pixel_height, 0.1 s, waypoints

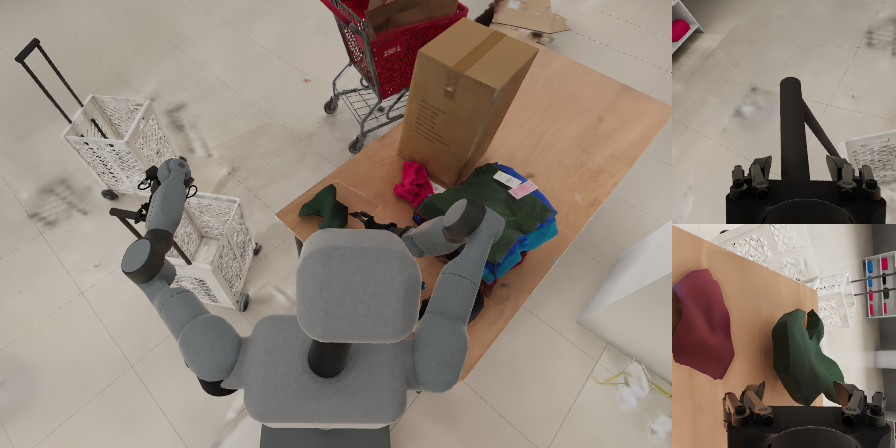R 91 1200 769, -66 49 57, -32 -87 38, 79. L -682 1107 721, -69 72 -10, 22 34 92, 64. Camera 1287, 2 85 53, 100 -2 0

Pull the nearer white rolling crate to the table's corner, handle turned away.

R352223079506494497499 L139220175493495505501
